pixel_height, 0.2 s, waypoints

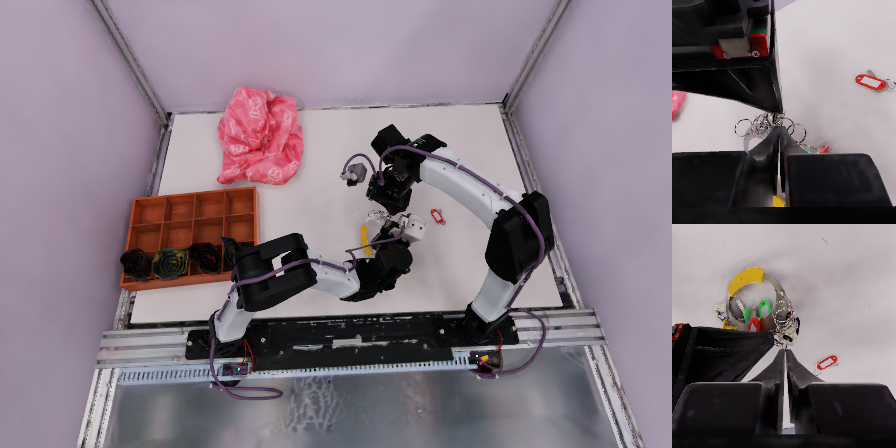R 137 823 471, -27 96 7, 27 1 96, 4. L 135 847 447, 24 14 96, 91 31 -27, 2. Camera 947, 0 89 47, 100 0 0

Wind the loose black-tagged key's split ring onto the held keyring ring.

R392211120496503488496 L391224101504501516498
